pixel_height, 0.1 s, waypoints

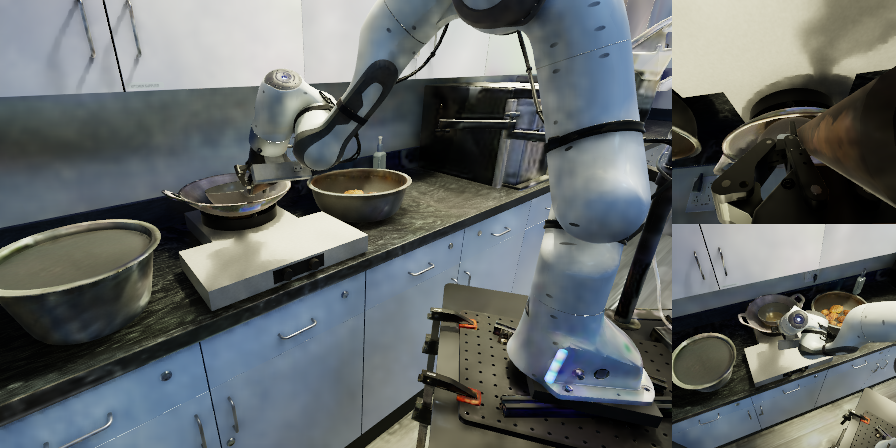R -212 299 913, -32 81 49, -87 -5 -49, 31. Camera 505, 0 40 91, 100 1 0

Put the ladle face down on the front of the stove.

R257181227501500503470
